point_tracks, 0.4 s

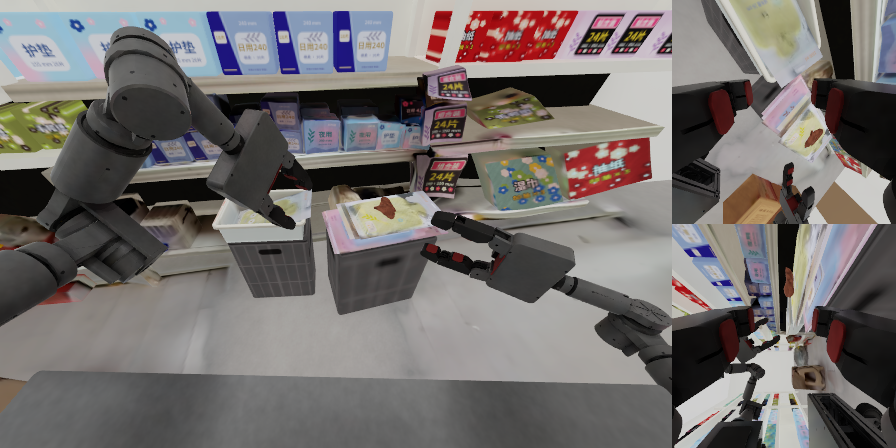R 281 34 667, -84 -34 42, 3 74 67, 106. L -119 -59 684, 24 29 93, 40 -90 18, 106. Base. Camera 1051, 0 -73 -68
0: (477.3, 251.9, 0.617)
1: (438.0, 219.3, 0.625)
2: (427.0, 250.0, 0.709)
10: (277.3, 186.3, 0.573)
11: (305.3, 185.9, 0.695)
12: (287.0, 223.0, 0.673)
base: (0.000, 0.000, 0.000)

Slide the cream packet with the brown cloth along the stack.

0: (477.3, 251.8, 0.617)
1: (438.0, 219.2, 0.625)
2: (427.0, 249.9, 0.709)
10: (277.4, 186.3, 0.573)
11: (305.4, 185.9, 0.695)
12: (287.0, 223.0, 0.673)
base: (0.009, -0.018, 0.000)
